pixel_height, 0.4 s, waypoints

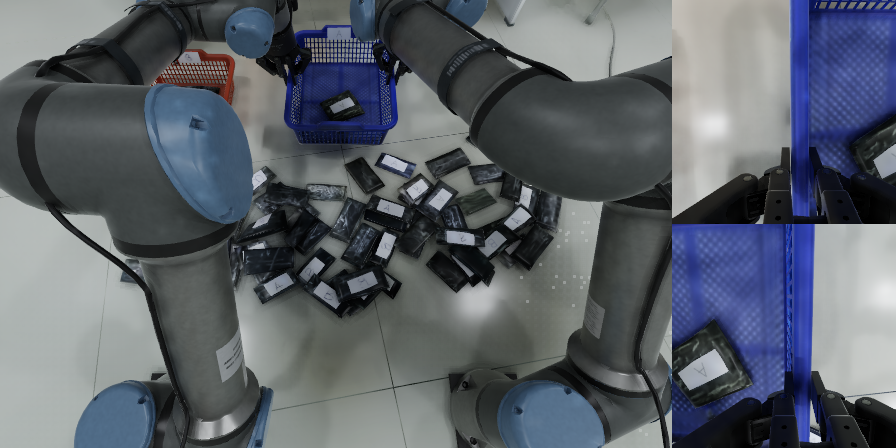R 145 617 679, -9 100 0, 100 9 -1, 15. L -115 623 682, 8 99 13, 100 -8 0, 16. Camera 753, 0 91 41, 100 0 0

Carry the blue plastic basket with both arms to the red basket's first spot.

R350084123500496500485 L250087120500497500484
